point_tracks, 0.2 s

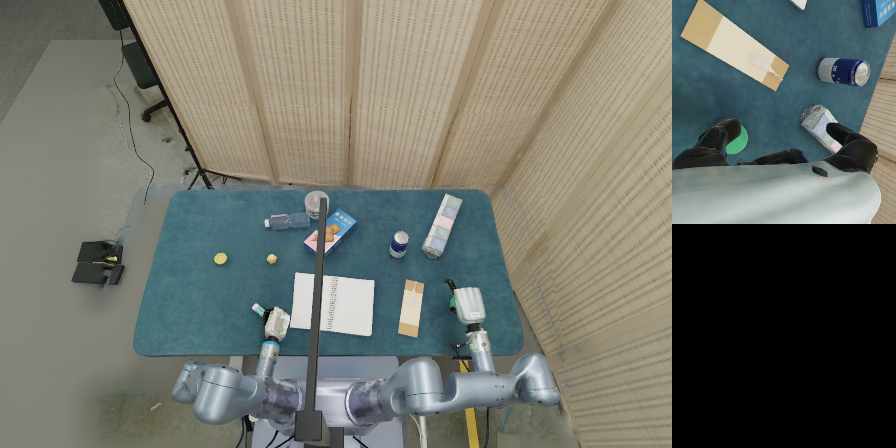R 356 225 1206, -27 0 96, -27 -96 -8, 77, tips -8 87 125, -23 151 132, -26 79 87, -42 74 79, -59 69 77. L -236 347 1391, -45 11 89, 62 -68 40, 23, tips 2 92 116, 21 117 144, 30 69 105, 44 68 91, 58 62 77. Camera 1384, 0 -51 -86
0: (472.5, 303.3, 1.091)
1: (452.8, 310.0, 1.210)
2: (445.2, 281.0, 1.202)
3: (-0.008, 0.087, 0.125)
4: (-0.023, 0.151, 0.132)
5: (-0.026, 0.079, 0.087)
6: (-0.042, 0.074, 0.079)
7: (-0.059, 0.069, 0.077)
10: (281.9, 323.7, 1.285)
11: (275.0, 315.1, 1.399)
12: (267.0, 324.3, 1.382)
13: (0.002, 0.092, 0.116)
14: (0.021, 0.117, 0.144)
15: (0.030, 0.069, 0.105)
16: (0.044, 0.068, 0.091)
17: (0.058, 0.062, 0.077)

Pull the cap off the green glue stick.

0: (472.5, 303.3, 1.091)
1: (452.0, 306.8, 1.209)
2: (446.0, 284.2, 1.203)
3: (-0.005, 0.095, 0.119)
4: (-0.022, 0.142, 0.133)
10: (282.1, 324.0, 1.284)
11: (273.1, 317.8, 1.394)
12: (269.4, 322.1, 1.386)
